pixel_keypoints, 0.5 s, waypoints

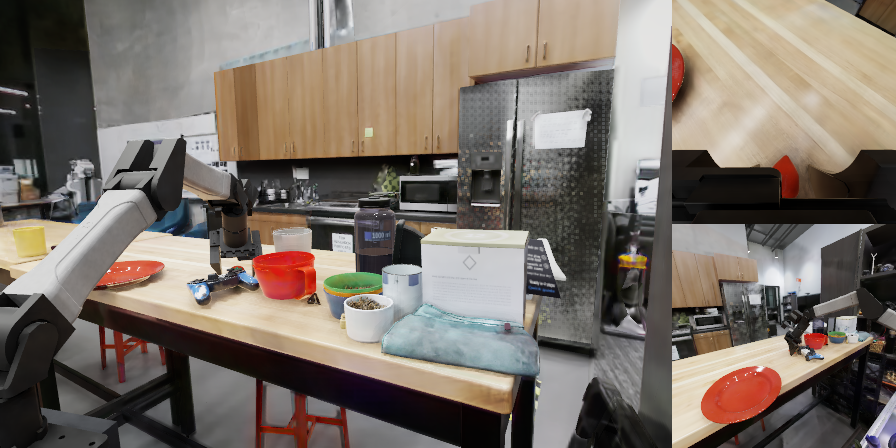R -249 132 988, -15 70 69, 96 -6 27, 73. Camera 279, -4 -99 -15

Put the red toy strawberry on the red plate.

R402531500393579506413576494
